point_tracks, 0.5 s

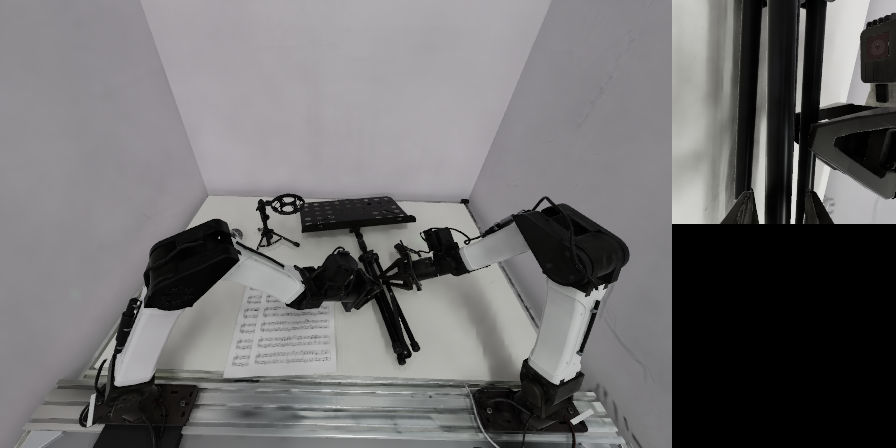R 141 158 771, -88 31 35, -46 -67 -57, 24. L 107 183 733, 75 18 64, 52 -75 -40, 34. Camera 676, 2 -75 -66
0: (426.6, 268.5, 0.729)
1: (387.6, 283.1, 0.783)
2: (382.1, 274.5, 0.758)
10: (342.9, 289.5, 0.657)
11: (380.6, 284.1, 0.722)
12: (369.2, 296.9, 0.744)

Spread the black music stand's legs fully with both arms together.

0: (426.6, 267.7, 0.730)
1: (386.6, 279.4, 0.783)
2: (383.9, 275.7, 0.771)
10: (343.3, 289.3, 0.656)
11: (380.0, 285.0, 0.724)
12: (370.6, 295.6, 0.741)
